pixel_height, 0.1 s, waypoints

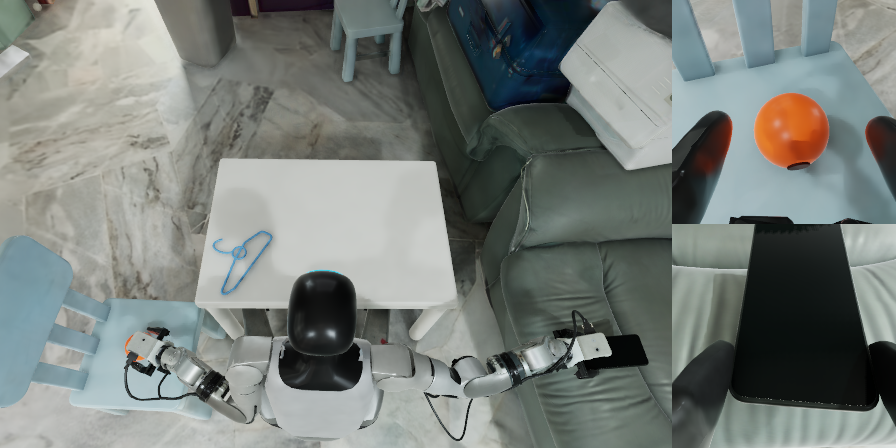R 621 949 187, 87 49 6, 8 -2 -100, 75. L -481 1052 224, -82 48 31, 36 1 93, 78. Camera 1464, 2 87 49, 100 -2 0

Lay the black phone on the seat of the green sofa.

R584356496501499500459 L141345412500499500501
